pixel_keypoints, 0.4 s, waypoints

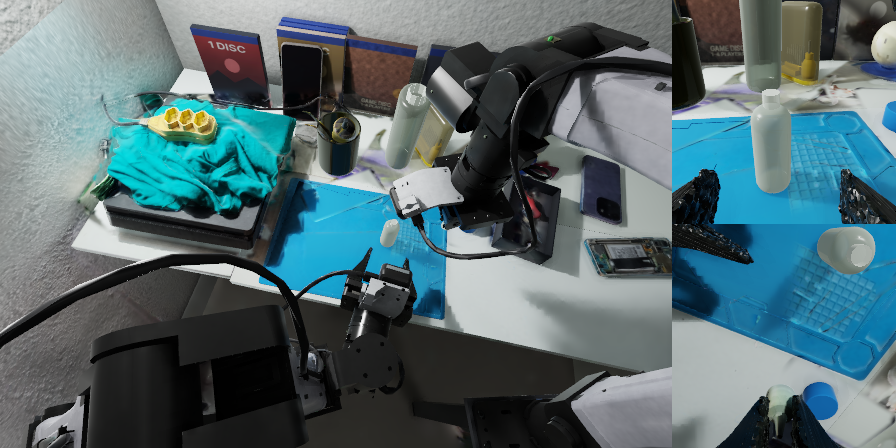R 168 -6 479, -1 47 88, -21 -86 46, 13. L 83 59 531, 30 -81 51, 95 28 -11, 58. Camera 549, 2 -47 -88

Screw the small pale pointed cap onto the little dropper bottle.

R645419503616503509610486496 L531655508571559507527539505
